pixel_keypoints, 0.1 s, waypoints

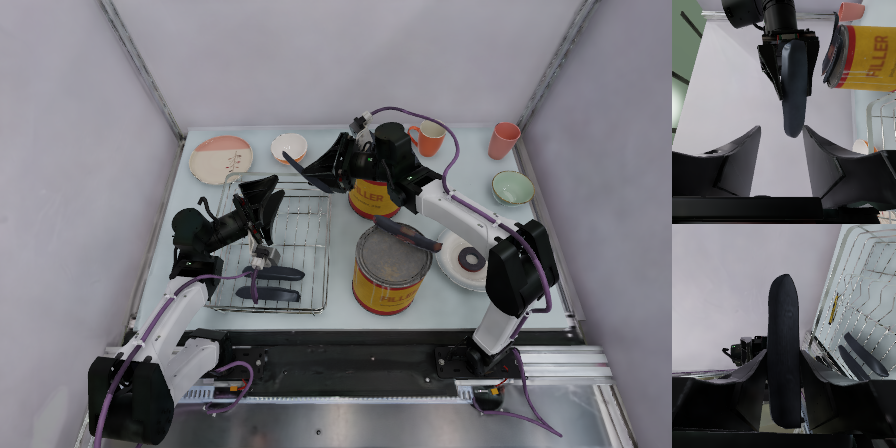R -53 -107 813, -93 -16 33, 25 38 89, 38. L -124 -71 783, 89 -44 13, 11 47 88, 51. Camera 953, -2 -52 -86

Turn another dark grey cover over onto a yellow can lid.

R532429486480418523489428505 L389506534442496557438457572
